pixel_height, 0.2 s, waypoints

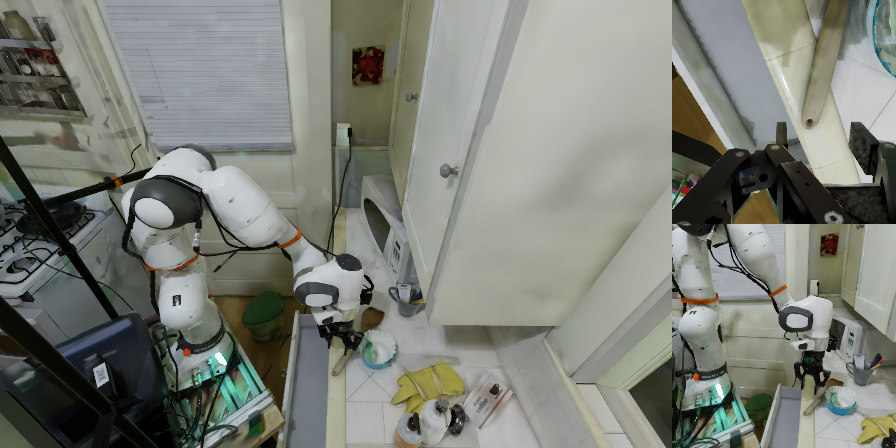R 6 919 521, -8 99 -11, 92 2 -39, 50. Camera 1025, 0 63 77, 100 0 0

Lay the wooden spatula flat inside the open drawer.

R341353099502510496499
